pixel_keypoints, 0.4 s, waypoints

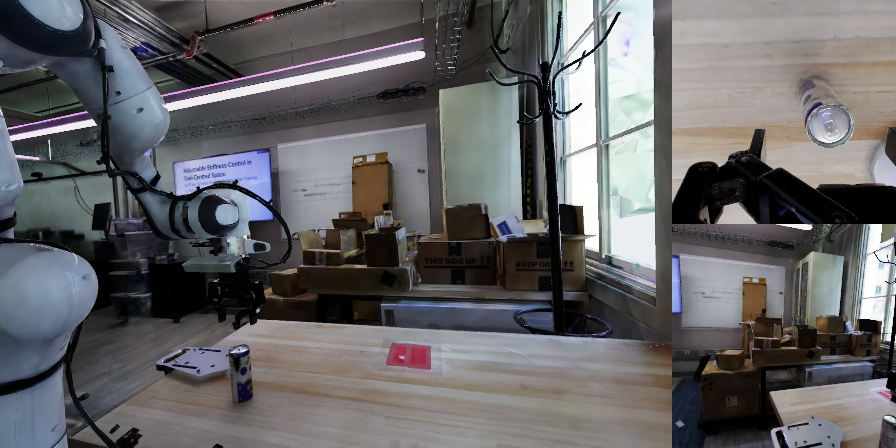R -243 245 752, 5 100 3, -95 4 32, 86. Camera 473, -6 -100 -4

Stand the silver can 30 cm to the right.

R398593527420665531385661529
